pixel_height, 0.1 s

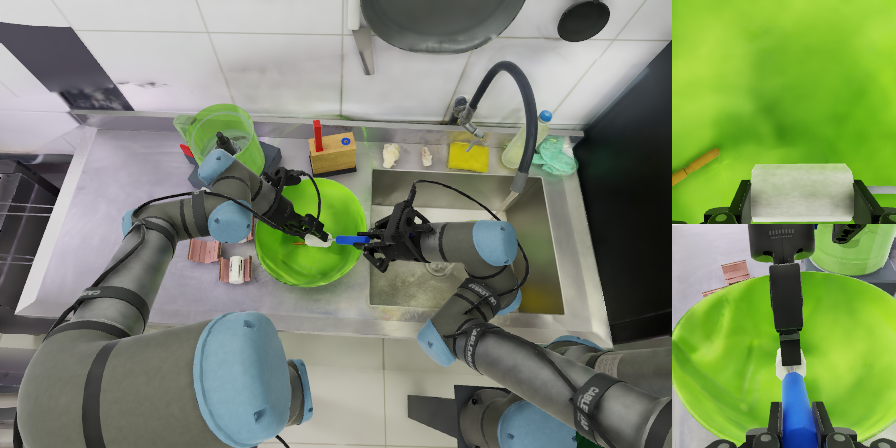R 57 794 298, -71 65 27, 36 1 93, 22. L -51 875 339, 62 77 -17, 71 -64 -28, 65. Camera 1223, 0 92 39, 100 0 0

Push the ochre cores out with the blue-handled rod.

R369241445500500500478 L315237348500500500460
